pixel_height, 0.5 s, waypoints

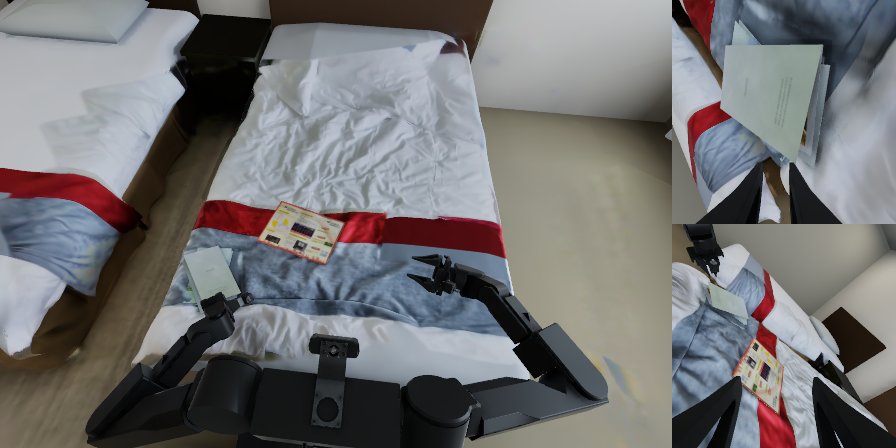R 242 893 474, -96 -1 28, 20 -73 66, 49. L -346 1064 436, -36 67 65, 33 74 -58, 18. Camera 1152, 2 82 57, 100 -3 0

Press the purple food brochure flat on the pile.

R413267259500500500501 L210289076493500496487
